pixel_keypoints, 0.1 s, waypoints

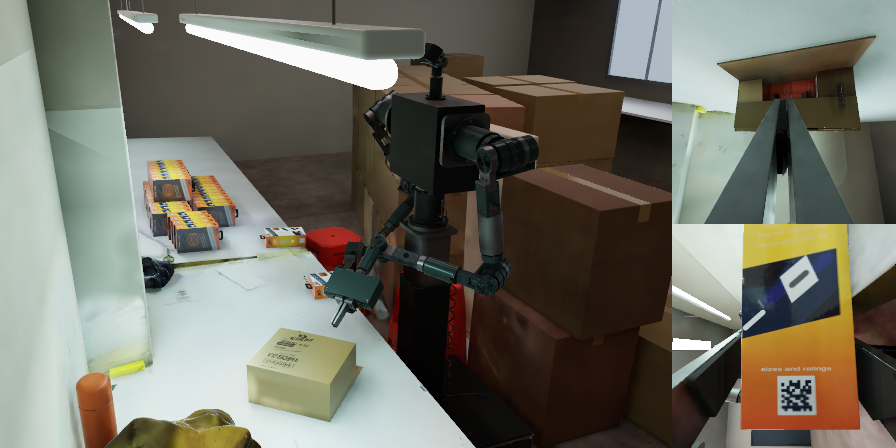R 39 190 2086, -19 34 -92, 0 94 35, 67. L -1 271 1654, -45 77 -45, 83 19 -52, 0. Camera 921, 0 -94 -34

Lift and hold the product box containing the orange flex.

R516561499511573502511589495 L506568499507630503485623507
